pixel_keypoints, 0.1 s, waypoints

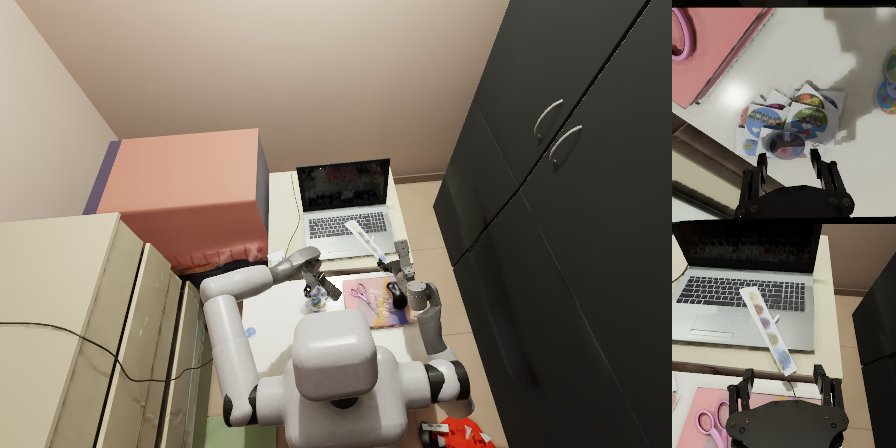R 206 131 1273, -18 -36 92, 97 -22 10, 72. L -90 266 1359, 2 54 84, -58 69 -43, 55. Camera 1322, -2 -54 -84

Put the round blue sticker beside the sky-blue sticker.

L477581501472610499485586503
